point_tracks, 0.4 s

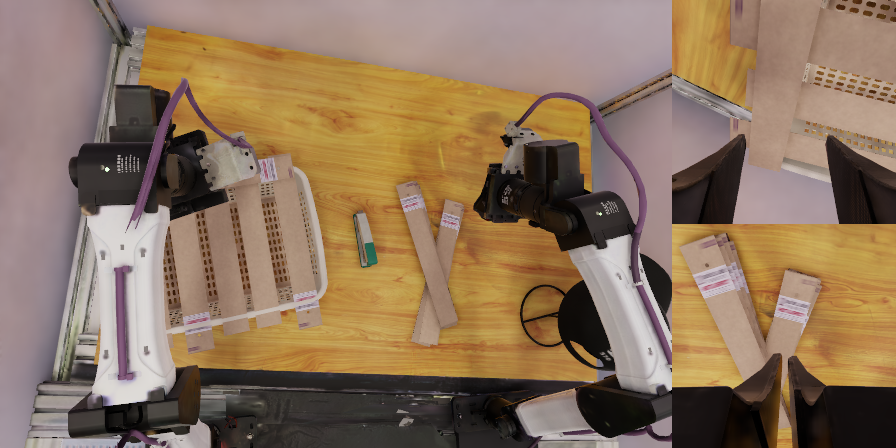R 283 -38 748, -18 -26 95, 98 -1 18, 4. L -258 -63 621, -4 -9 99, 32 94 10, 57. Camera 827, 19 -13 -97
0: (520.6, 219.9, 0.634)
1: (475.8, 204.5, 0.746)
2: (487.2, 204.5, 0.750)
10: (141.4, 184.0, 0.502)
11: (184.7, 207.1, 0.625)
12: (167.4, 162.0, 0.617)

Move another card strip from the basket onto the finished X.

0: (520.7, 220.0, 0.634)
1: (475.9, 204.6, 0.745)
2: (487.3, 204.6, 0.750)
10: (122.7, 174.5, 0.524)
11: (169.6, 204.7, 0.644)
12: (159.4, 159.5, 0.643)
